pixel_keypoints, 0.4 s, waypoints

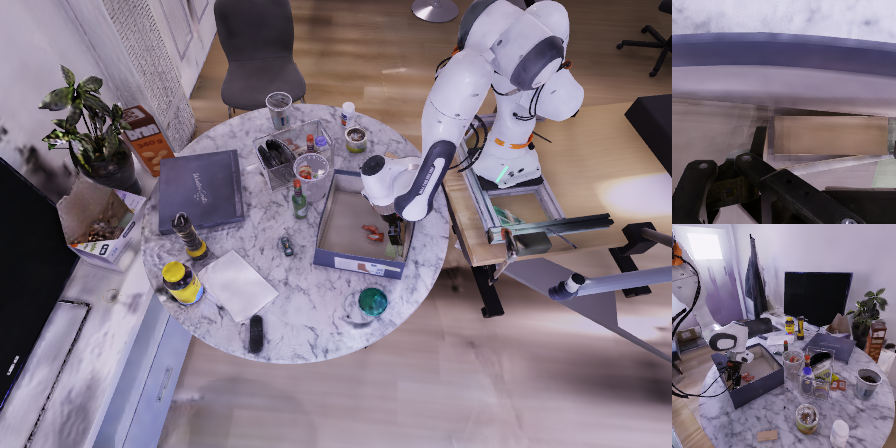R 212 29 1305, 34 53 78, -11 84 -53, 88. Camera 1136, 0 -53 -85

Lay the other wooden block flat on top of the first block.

R555483500564500492563526508
